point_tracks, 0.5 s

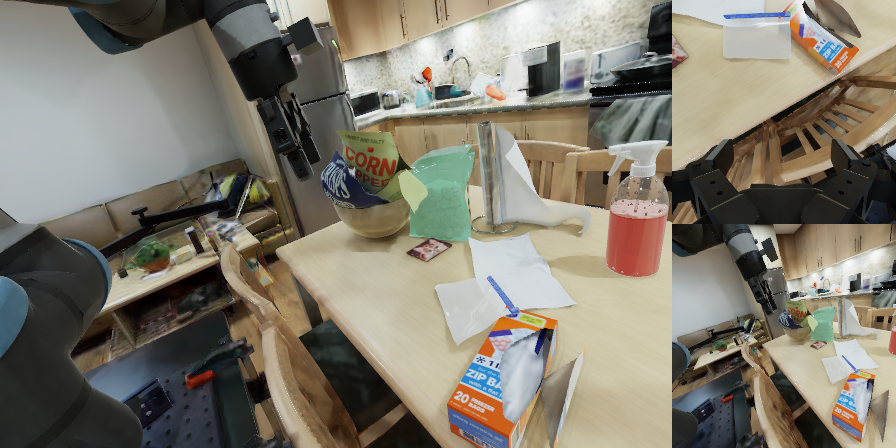R -37 -82 461, 40 85 35, -5 40 -91, 85. Camera 460, -24 -89 -38
0: (269.6, 80.9, 0.419)
1: (313.7, 157.9, 0.509)
2: (304.5, 176.3, 0.413)

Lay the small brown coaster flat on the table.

0: (310.2, 146.1, 0.531)
1: (348.4, 191.4, 0.624)
2: (362.3, 207.8, 0.527)
